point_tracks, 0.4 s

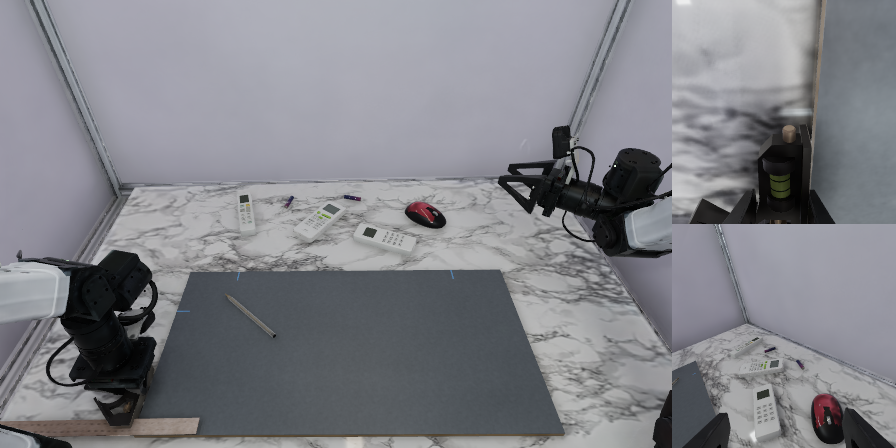R 320 -89 781, -82 -37 44, 56 -39 73, 68. L -321 258 672, 1 76 65, 100 -2 0, 29. Camera 656, -1 -76 -65
0: (581.0, 198.1, 0.728)
1: (504.2, 183.2, 0.749)
2: (516.9, 168.7, 0.813)
10: (104.8, 343.5, 0.594)
11: (148.1, 387.4, 0.672)
12: (117.2, 387.9, 0.672)

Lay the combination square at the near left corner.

0: (580.9, 198.1, 0.728)
1: (504.2, 183.2, 0.749)
2: (516.9, 168.7, 0.813)
10: (108.7, 342.3, 0.597)
11: (142.6, 386.0, 0.675)
12: (130.0, 386.1, 0.675)
